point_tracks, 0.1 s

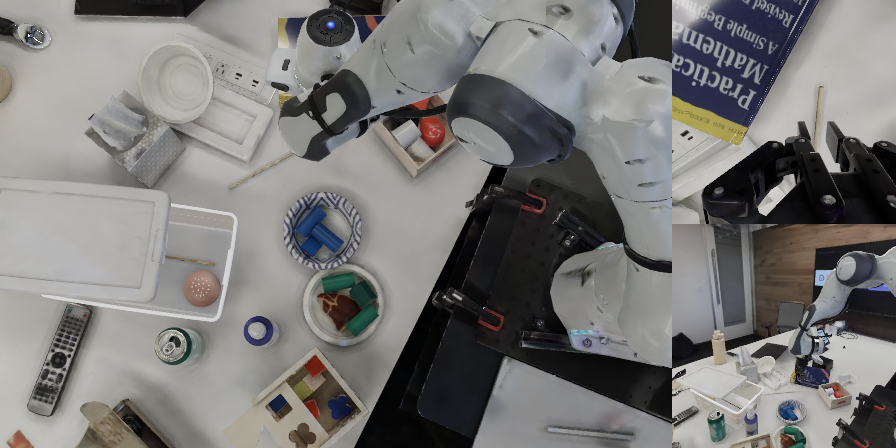R -48 -190 1260, -11 26 96, 50 85 -17, 22. Camera 1264, 0 -20 -98
0: (316.0, 96.8, 1.144)
1: (305.3, 115.5, 1.263)
2: (316.3, 133.6, 1.256)

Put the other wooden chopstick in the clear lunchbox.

0: (317.7, 106.7, 1.165)
1: (307.1, 124.1, 1.283)
2: (318.0, 142.1, 1.276)
